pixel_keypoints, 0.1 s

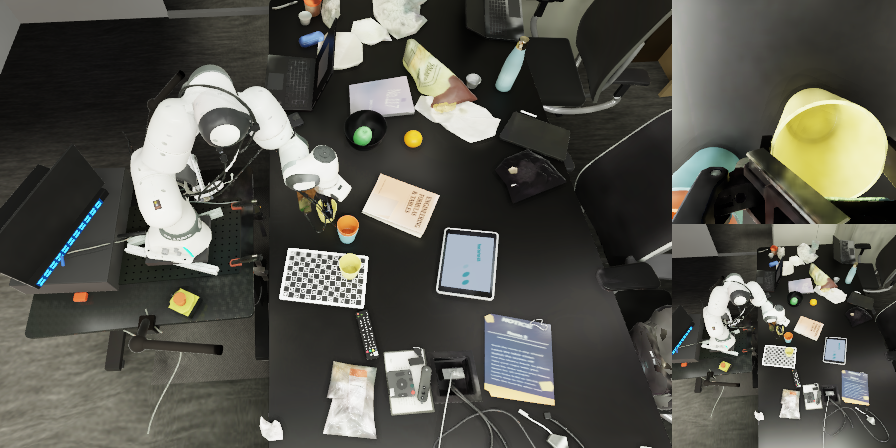R -35 -60 1633, 1 45 89, -17 -88 45, 78. Camera 1495, 0 -46 -89

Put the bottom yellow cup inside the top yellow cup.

R489452499491486504489467493
